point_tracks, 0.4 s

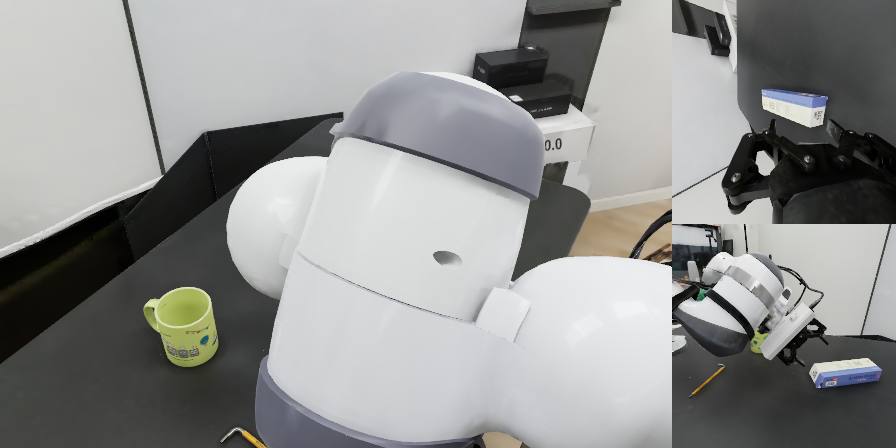R 23 52 969, 11 8 99, -10 99 -7, 88. Camera 751, 0 -78 -63
0: (342.9, 253.3, 0.850)
1: (352.9, 223.3, 0.972)
2: (346.8, 287.5, 0.965)

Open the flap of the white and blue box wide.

0: (341.8, 252.1, 0.851)
1: (352.9, 236.3, 0.973)
2: (347.0, 276.4, 0.967)
